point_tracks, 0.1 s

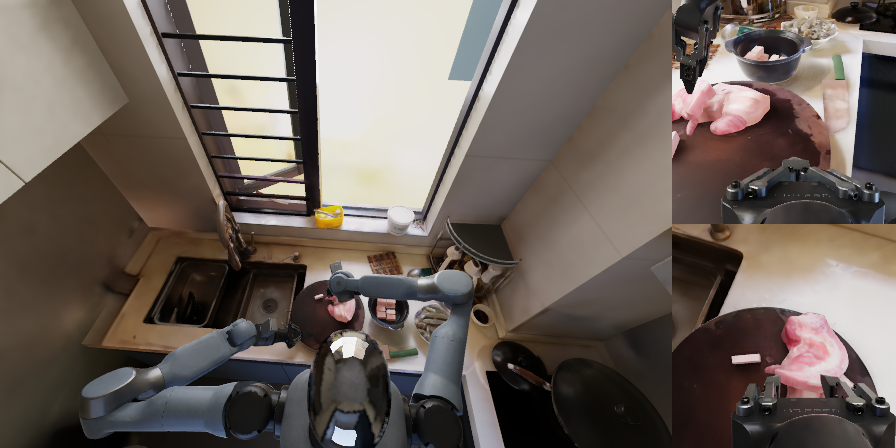R -1 310 1185, -8 36 93, 97 -19 15, 44. L -99 455 1082, 76 26 60, 23 75 -62, 0. Camera 1433, 2 -64 -76
0: (338.1, 289.8, 1.074)
1: (328.9, 294.8, 1.180)
2: (342.7, 291.5, 1.190)
10: (286.2, 335.1, 1.010)
11: (312.2, 337.9, 1.076)
12: (311.3, 333.0, 1.088)

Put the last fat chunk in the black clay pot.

0: (330.3, 289.1, 1.076)
1: (321.0, 294.4, 1.181)
2: (334.8, 290.7, 1.193)
10: (286.2, 335.1, 1.010)
11: (312.2, 337.8, 1.076)
12: (311.3, 332.9, 1.088)
